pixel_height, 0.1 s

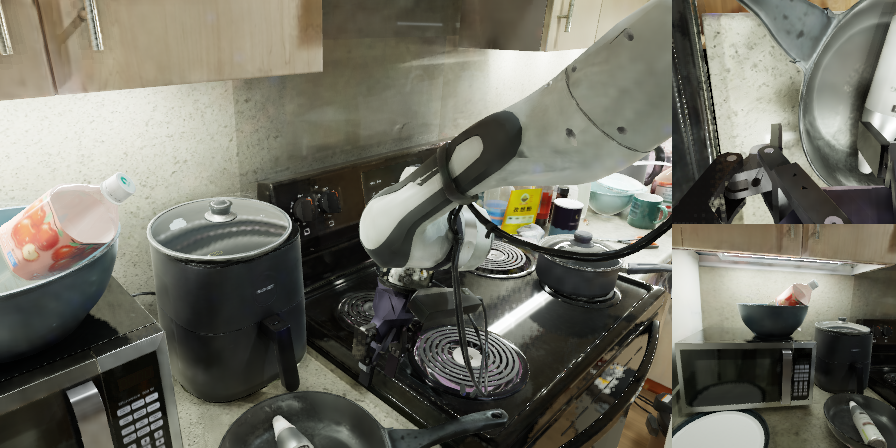R 69 533 639, -21 96 -17, -73 -27 -63, 58. Camera 619, 0 39 92, 100 0 0

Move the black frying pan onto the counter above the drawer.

R384372100500500499530
